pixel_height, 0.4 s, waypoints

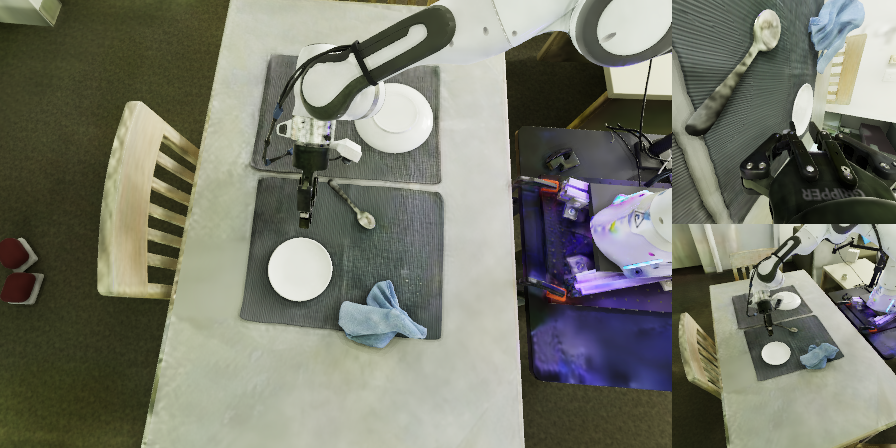R -65 787 233, -10 55 -83, -7 -83 -55, 30. Camera 838, 0 96 28, 100 0 0

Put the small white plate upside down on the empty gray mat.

R306231024493500501501
